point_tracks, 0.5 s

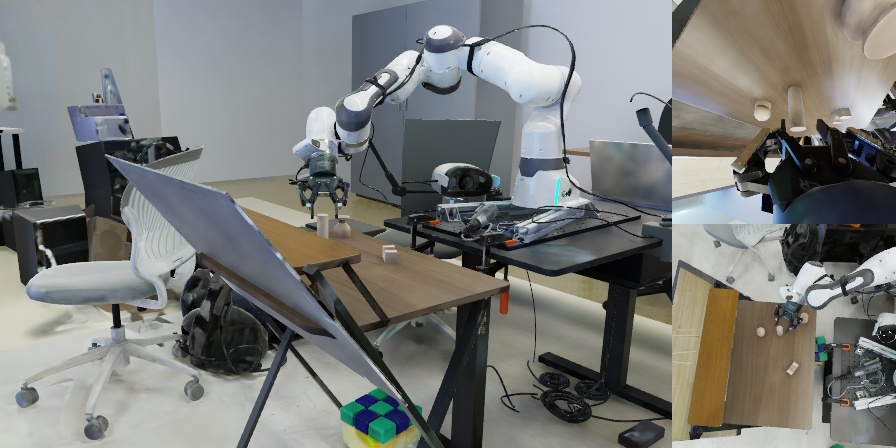R -30 -25 1466, 4 86 -51, 100 -1 5, 59. Camera 391, 0 -97 -22
0: (323.2, 177.0, 1.528)
1: (309.2, 214.8, 1.464)
2: (339.5, 214.4, 1.468)

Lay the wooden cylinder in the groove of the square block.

0: (321.6, 180.9, 1.523)
1: (309.5, 218.4, 1.458)
2: (334.8, 218.3, 1.461)
